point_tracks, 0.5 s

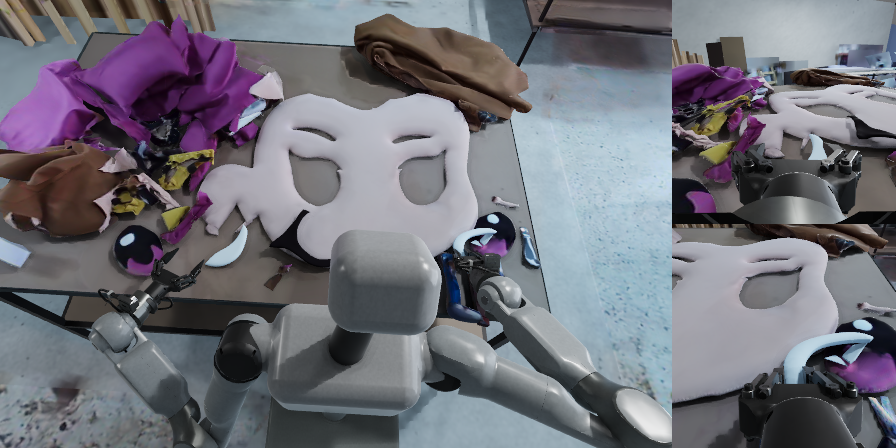R 387 83 1268, -6 -31 95, 100 -4 5, 27. L -426 92 1172, 41 -64 65, 91 37 -20, 89. Camera 1196, 2 -49 -87
0: (472.8, 265.5, 1.154)
1: (450.9, 250.4, 1.267)
2: (465.6, 249.8, 1.269)
10: (161.8, 285.7, 1.093)
11: (205.9, 262.7, 1.161)
12: (174.8, 248.2, 1.183)

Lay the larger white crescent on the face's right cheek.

0: (478.2, 257.4, 1.126)
1: (455.9, 243.4, 1.237)
2: (462.0, 242.3, 1.240)
